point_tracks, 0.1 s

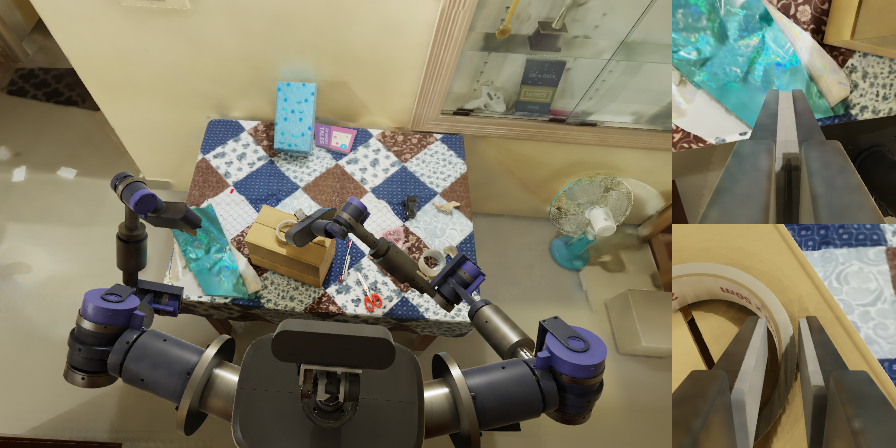R -126 0 1338, -42 -6 90, 77 -55 32, 13. L -435 26 1249, 21 39 90, 97 6 -25, 0. Camera 1391, 2 -49 -87
0: (310.9, 226.4, 1.229)
1: (293.1, 226.8, 1.332)
2: (301.3, 221.2, 1.343)
10: (170.0, 216.5, 1.142)
11: (195.5, 232.8, 1.247)
12: (189.7, 232.3, 1.252)

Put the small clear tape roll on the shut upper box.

0: (310.9, 226.4, 1.229)
1: (294.7, 225.7, 1.335)
2: (299.7, 222.3, 1.341)
10: (169.9, 216.5, 1.142)
11: (195.5, 232.8, 1.247)
12: (189.7, 232.3, 1.252)
